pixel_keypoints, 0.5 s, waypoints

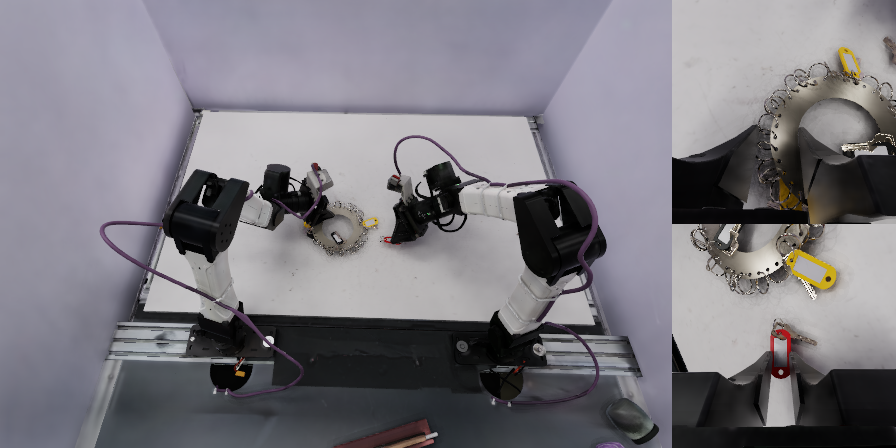R 156 32 951, -71 30 63, 47 -46 75, 20. L -22 -46 1009, 83 -11 55, 43 76 -48, 44. Camera 880, -2 -51 -86

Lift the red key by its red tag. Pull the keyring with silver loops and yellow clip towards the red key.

R590492507549514515554507504 L454479495496483498487462493
